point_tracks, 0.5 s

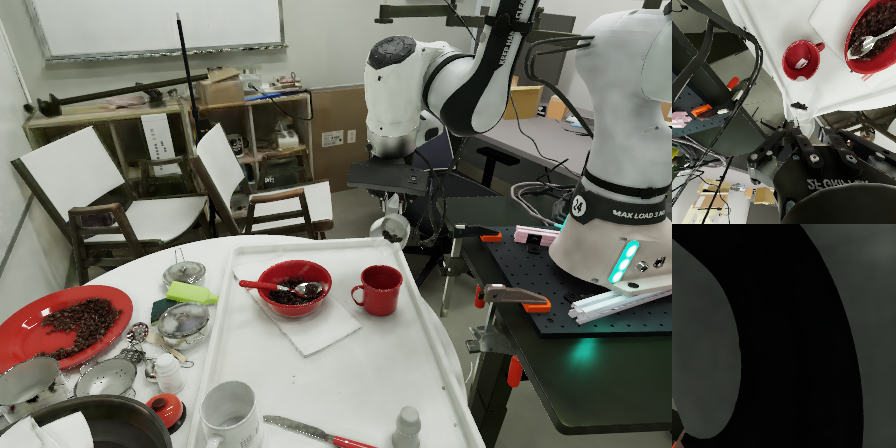R 120 -38 843, 11 63 77, -95 -16 27, 27. Camera 626, 0 -86 -51
0: (392.9, 163.2, 0.751)
1: (404.3, 207.7, 0.837)
2: (382.4, 204.4, 0.849)

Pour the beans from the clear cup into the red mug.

0: (381.5, 207.7, 0.699)
1: (390.8, 224.4, 0.811)
2: (381.0, 223.2, 0.815)
